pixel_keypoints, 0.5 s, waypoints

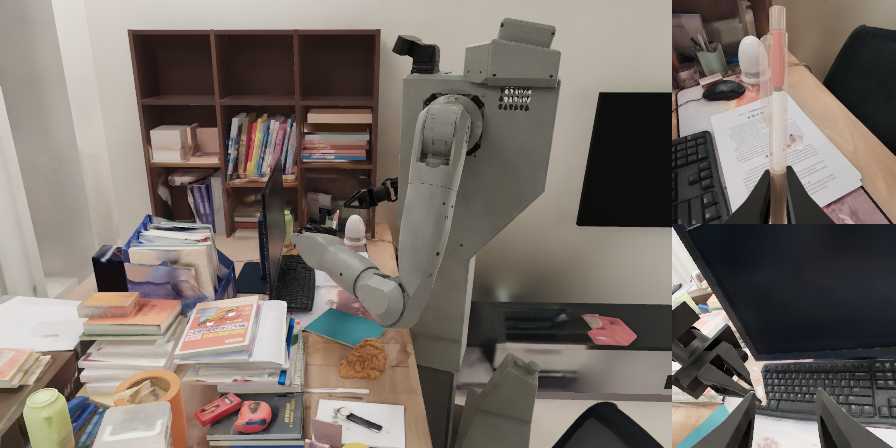R 44 -68 1769, -92 32 -23, -25 -1 97, 38. L -17 41 1719, 36 -2 93, 92 20 -35, 9. Camera 849, 0 -94 -34

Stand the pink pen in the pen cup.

R542456500514471497510472503 L484510518498501519493500516
